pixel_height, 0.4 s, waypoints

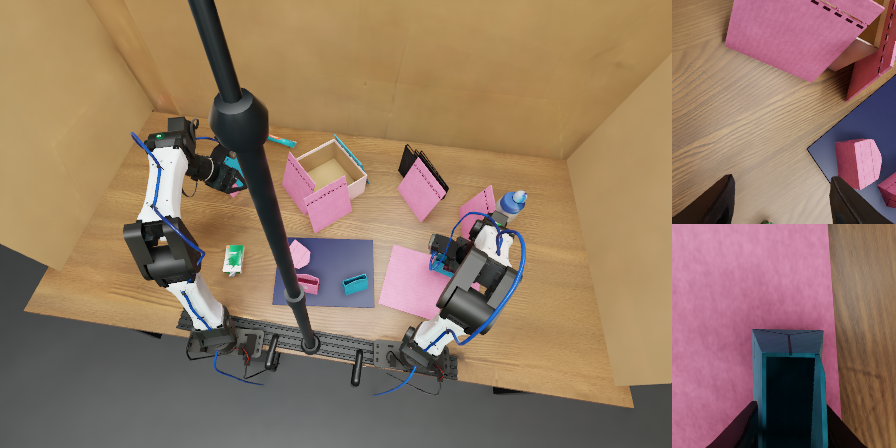R 344 946 363, -16 98 12, 42 -4 91, 30. L -258 785 537, 52 82 23, 75 -31 -58, 47. Camera 1003, 1 89 46, 100 -1 0

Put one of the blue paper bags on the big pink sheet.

R446268043496501503494 L239183219500500500499
